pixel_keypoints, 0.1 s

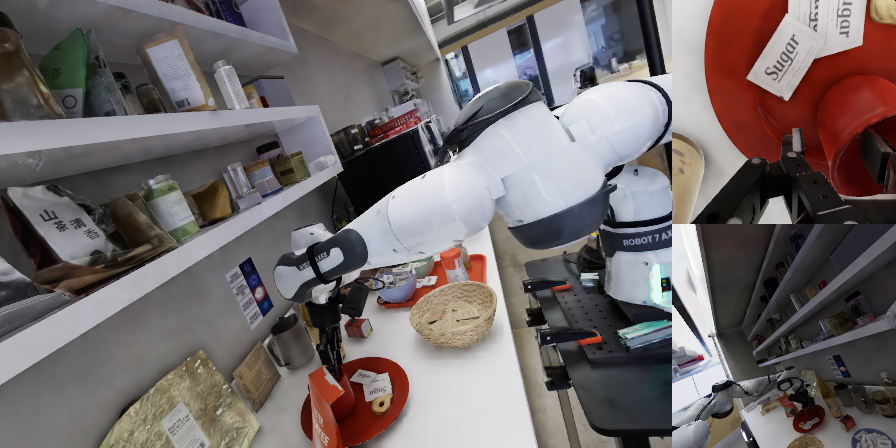R -1 338 813, 19 97 14, -21 18 -96, 46. Camera 552, -37 -91 -20

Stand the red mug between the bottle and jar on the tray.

R489647508498714481496723529
